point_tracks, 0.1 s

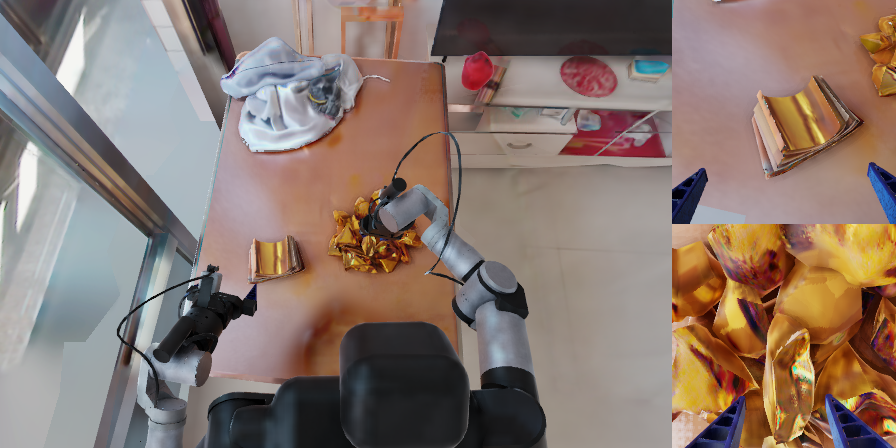R 109 37 1262, -21 20 96, 97 18 18, 52. L -255 146 1075, 23 -50 84, 97 21 -14, 103. Camera 1258, -2 -39 -92
0: (386.0, 228.8, 1.147)
1: (361.1, 234.4, 1.255)
2: (384.3, 238.7, 1.268)
10: (212.9, 314.1, 0.974)
11: (258.2, 287.6, 1.066)
12: (212.4, 276.5, 1.083)

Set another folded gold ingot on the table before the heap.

0: (384.7, 230.4, 1.165)
1: (360.3, 235.8, 1.273)
2: (382.9, 240.2, 1.286)
